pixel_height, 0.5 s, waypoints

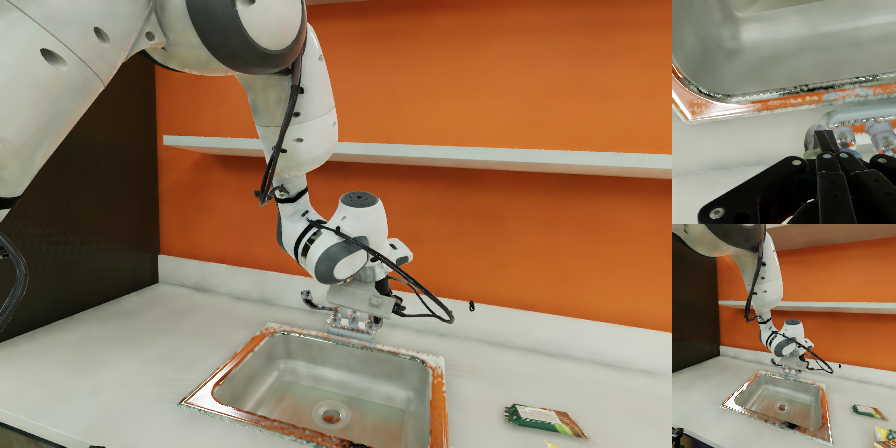R 120 339 741, 22 86 46, -90 0 43, 0. Camera 441, 1 16 99, 100 -6 0

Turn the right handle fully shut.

R399314095499499500499
